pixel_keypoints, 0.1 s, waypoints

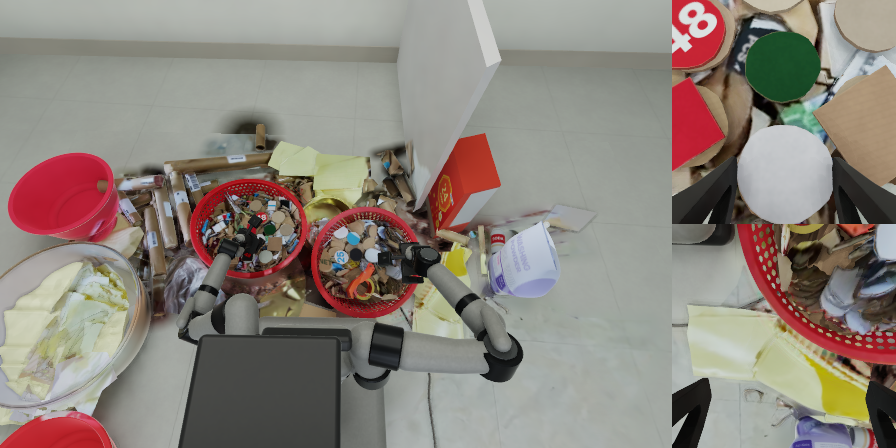R 237 152 1170, -2 47 88, 0 -88 47, 89. L -324 64 1457, 31 -2 95, 83 49 -26, 52. Camera 1504, 2 -48 -88

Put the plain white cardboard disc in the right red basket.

R578547499572591499569545499 L414518467436521471425510469
